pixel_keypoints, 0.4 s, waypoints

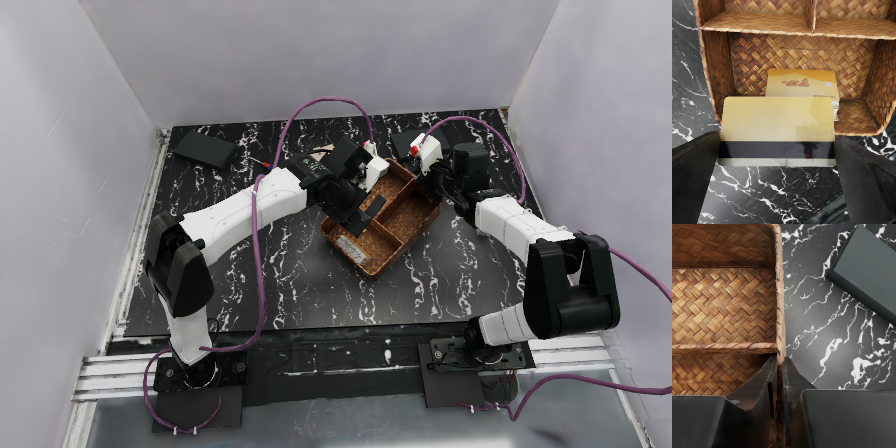R 208 -109 906, -47 -36 80, 69 -72 8, 5. L 25 -17 824, 36 12 93, 72 59 -36, 85. Camera 868, -1 -52 -86

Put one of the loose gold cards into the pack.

R618456500581439500585432500 L501480500532521501502481500
